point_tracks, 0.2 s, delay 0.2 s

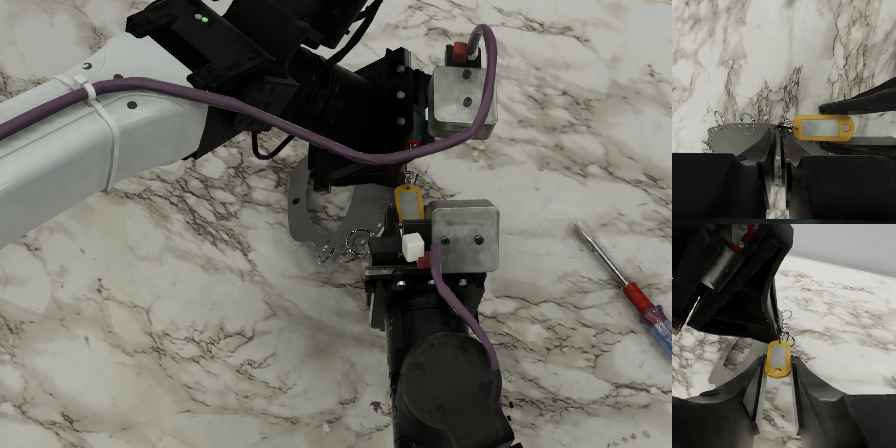R 58 -5 697, -3 -89 45, 100 -3 2, 20. L 50 -44 725, 71 27 65, -2 93 -36, 2. Camera 755, 0 -38 -92
0: (423.2, 367.3, 0.644)
1: (385.2, 218.8, 0.697)
2: (437.1, 217.3, 0.698)
10: (286.9, 118.0, 0.647)
11: (398.2, 181.7, 0.721)
12: (398.0, 156.6, 0.729)

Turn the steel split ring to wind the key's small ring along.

0: (411.7, 367.8, 0.649)
1: (383.0, 220.9, 0.702)
2: (408.3, 220.3, 0.704)
10: (288.5, 117.5, 0.650)
11: (399.4, 178.3, 0.725)
12: (399.3, 155.7, 0.732)
